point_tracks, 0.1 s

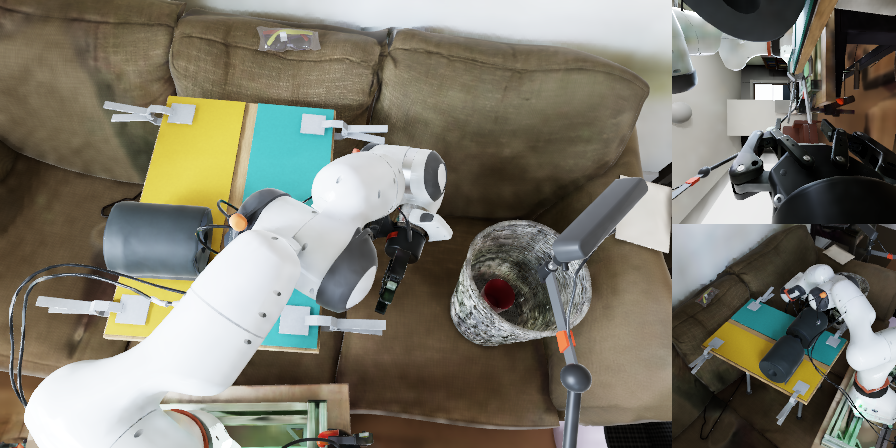R 92 161 923, -37 83 -42, -6 43 90, 74. Camera 1413, 6 -43 -90
0: (401.6, 253.6, 0.973)
1: (386.5, 298.9, 0.880)
2: (379.2, 311.9, 0.965)

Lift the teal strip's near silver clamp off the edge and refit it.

0: (400.0, 254.0, 0.977)
1: (385.2, 299.0, 0.884)
2: (377.9, 312.1, 0.968)
